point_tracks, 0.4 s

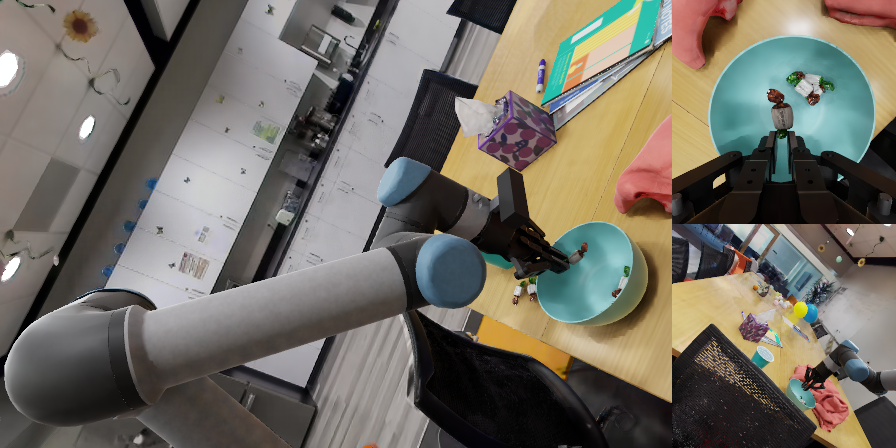R 344 57 654, 89 41 21, -18 73 -65, 9. Camera 568, -89 -41 -21
0: (493.0, 229.2, 0.629)
1: (553.4, 253.0, 0.664)
2: (556.4, 267.9, 0.645)

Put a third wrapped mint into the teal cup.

0: (427.0, 202.6, 0.794)
1: (478.2, 224.4, 0.826)
2: (478.6, 232.1, 0.813)
